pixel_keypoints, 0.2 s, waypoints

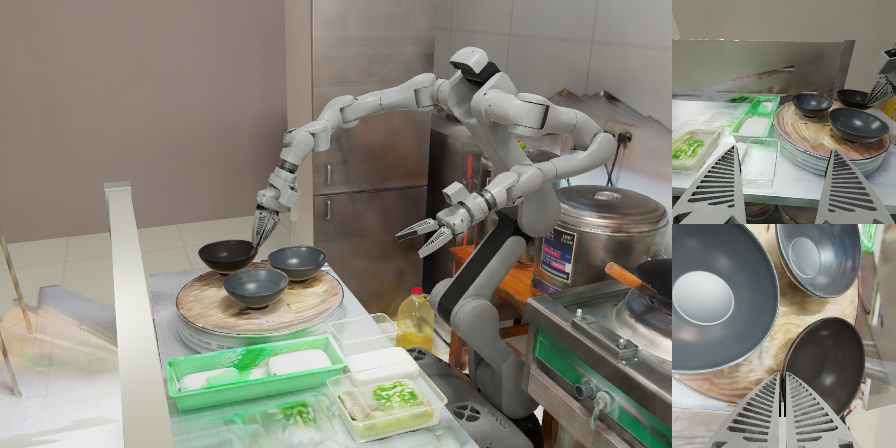R -242 58 1897, -39 92 9, -77 -28 -57, 5. L 205 58 1704, -86 48 -18, -36 -31 88, 119. Camera 880, 0 -94 -34

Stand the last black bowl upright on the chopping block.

R438479501425534499420532502
